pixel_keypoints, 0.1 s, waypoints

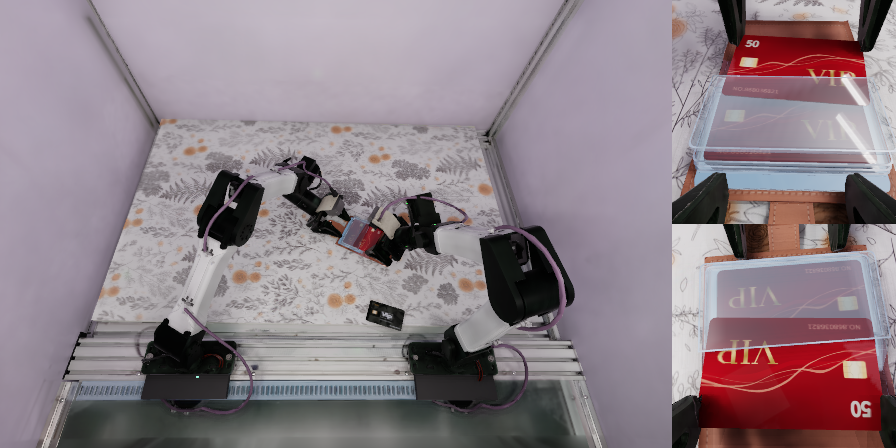R 112 46 922, -58 11 81, 50 -74 46, 84. L 19 6 958, 79 56 24, -41 78 -47, 58. Camera 850, 4 -49 -87

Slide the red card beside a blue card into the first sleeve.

R573520500533545502547506498 L473468501501518505511490501
